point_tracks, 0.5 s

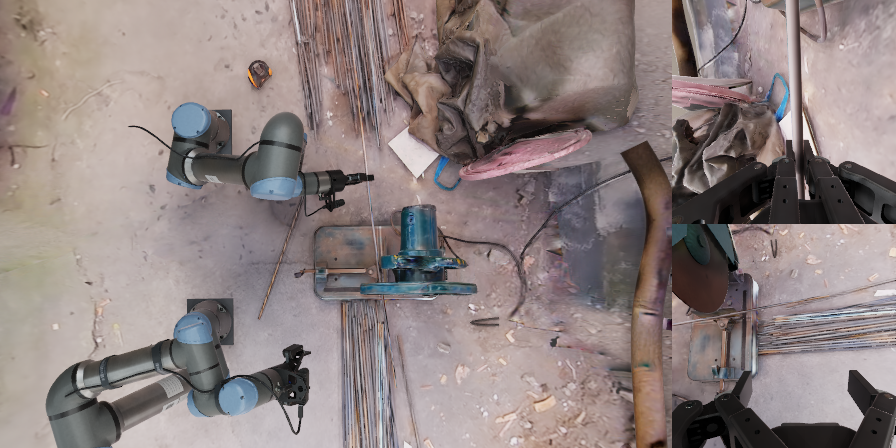R -76 393 1461, 48 3 88, -2 100 -2, 87. L 117 -159 1872, 88 -11 46, -45 8 89, 9. Camera 2009, -3 -2 -100
0: (282.6, 379.3, 1.356)
1: (308.1, 349.5, 1.462)
2: (307.3, 389.5, 1.460)
10: (339.3, 180.7, 1.817)
11: (367.6, 178.8, 1.885)
12: (371.9, 177.4, 1.859)

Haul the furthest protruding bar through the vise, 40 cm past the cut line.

10: (342.4, 194.2, 1.812)
11: (371.2, 191.6, 1.876)
12: (374.2, 190.8, 1.859)
